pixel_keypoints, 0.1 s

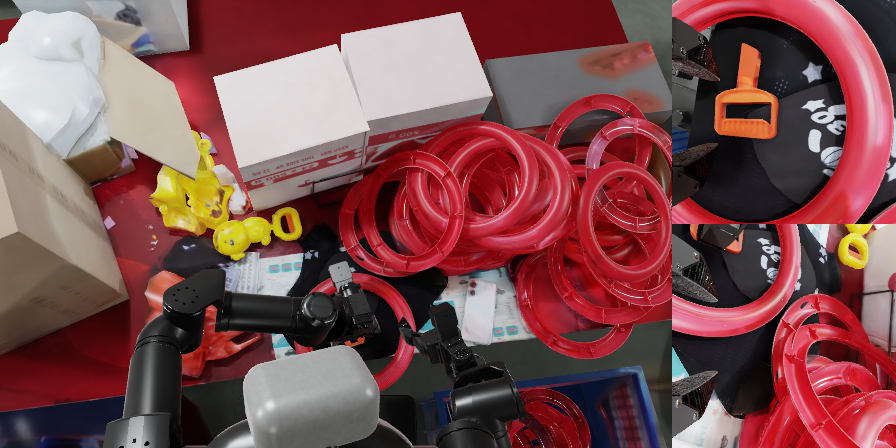R 199 217 1297, -24 -32 92, 93 -35 12, 70. L 47 288 1330, 3 45 89, 96 -28 10, 64. Camera 1384, 0 -35 -94

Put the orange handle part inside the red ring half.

R602671500563644500599622500 L519649488536662489502677489
